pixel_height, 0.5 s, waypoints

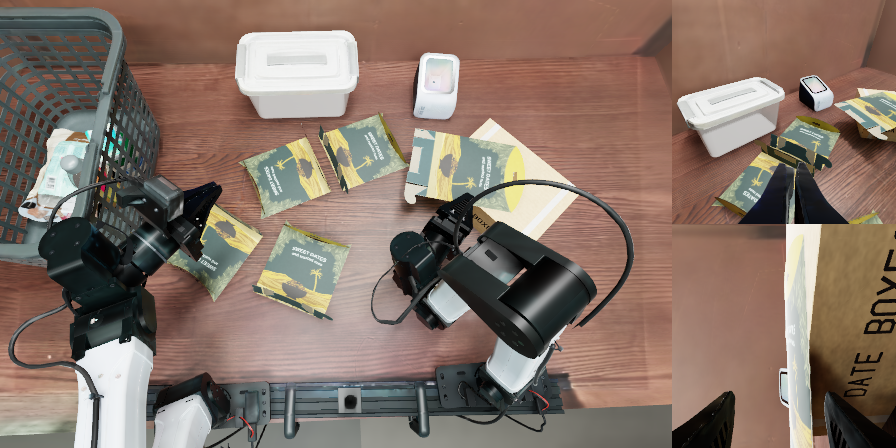R 240 693 278, 59 7 80, -6 100 -5, 50. L -179 527 233, 60 14 79, 80 -2 -60, 0. Camera 792, 0 94 33, 100 0 0

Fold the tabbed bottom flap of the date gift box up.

R466201096498506497494
